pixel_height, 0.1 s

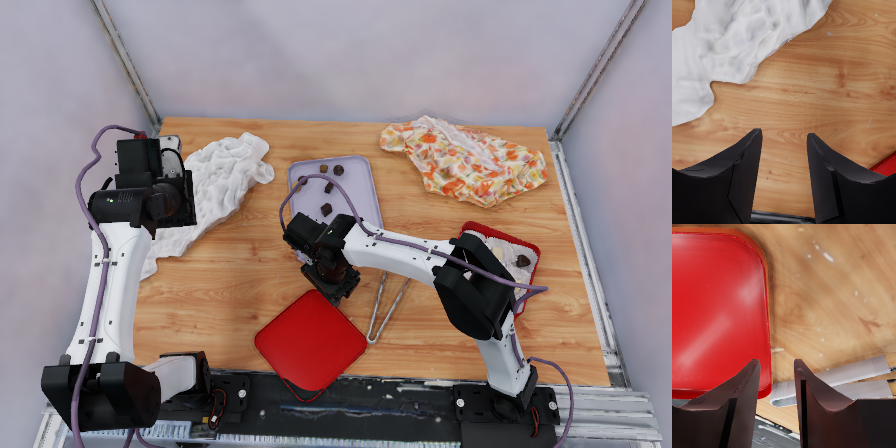R -3 919 369, -11 99 9, 72 1 69, 26. L -303 736 468, -5 77 63, 100 0 8, 32. Camera 976, -1 86 52, 100 1 0

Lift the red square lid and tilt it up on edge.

R336302052496501497501 L182213240500500500499
